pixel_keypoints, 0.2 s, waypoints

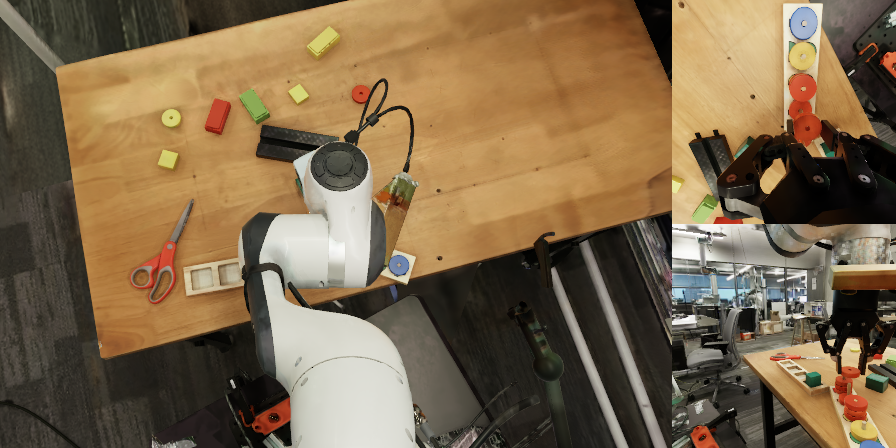R -2 19 1062, 0 26 97, -34 91 -24, 35. Camera 1118, 0 -26 -97

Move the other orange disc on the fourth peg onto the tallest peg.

R486486492489502490485519499
